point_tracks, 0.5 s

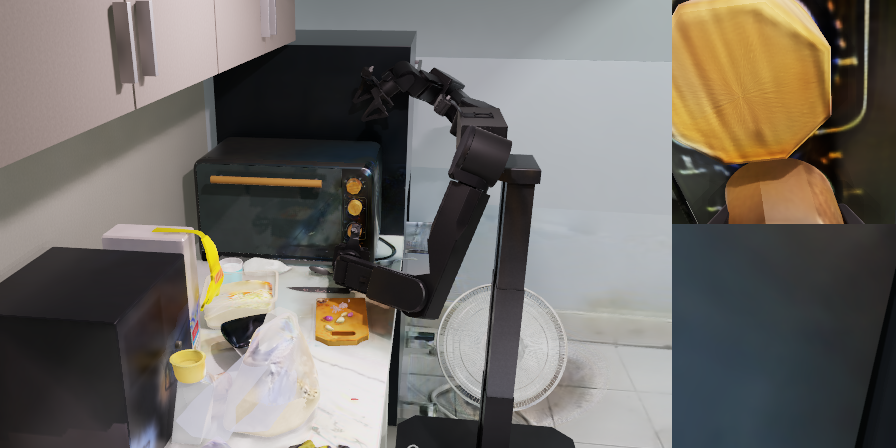R 76 -357 2076, -77 56 30, -23 -68 70, 99. L 55 82 2013, 14 -23 96, 98 19 -10, 38. Camera 839, 0 -94 -34
0: (391.4, 84.4, 2.040)
1: (365.6, 119.7, 2.034)
2: (355.9, 98.2, 2.118)
10: (349.4, 262.5, 1.897)
11: (363.9, 253.1, 2.010)
12: (344.8, 249.3, 2.016)

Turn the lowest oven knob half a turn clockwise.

10: (348.8, 261.4, 1.897)
11: (357.4, 259.0, 2.017)
12: (350.5, 242.9, 2.009)
